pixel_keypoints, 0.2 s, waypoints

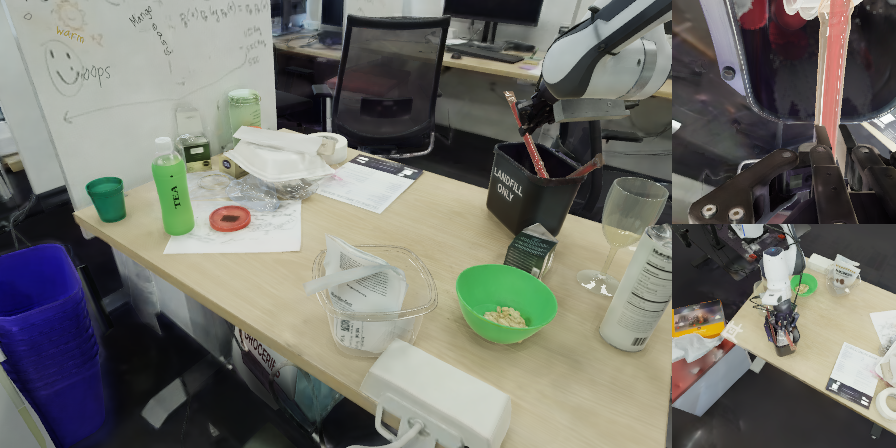R 419 -207 951, -11 43 89, -98 8 -17, 11. Camera 533, 2 -84 -54

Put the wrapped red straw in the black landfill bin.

R720323509694374510681375510
